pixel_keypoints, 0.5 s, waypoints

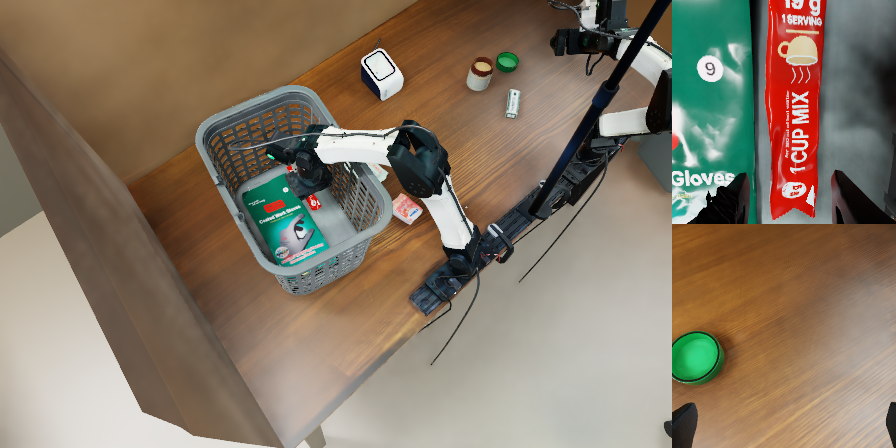R 655 -512 1431, -8 -35 93, 99 -11 5, 100. L -71 -83 1315, -8 31 95, 88 -43 22, 39. Camera 1194, -1 -46 -89

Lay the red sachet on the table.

R756228500711230500755224500 L475434523484456520466468523
